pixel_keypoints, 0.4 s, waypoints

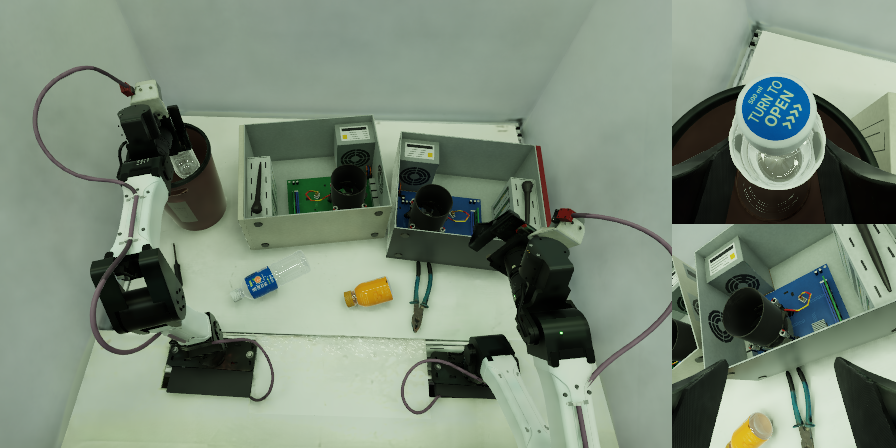R 323 27 795, 16 -61 78, 84 50 22, 88. L -393 -211 937, -22 -60 77, 97 -22 10, 57. Camera 990, 0 -48 -88

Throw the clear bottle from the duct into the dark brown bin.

R671585500 L324404491350359490307371485
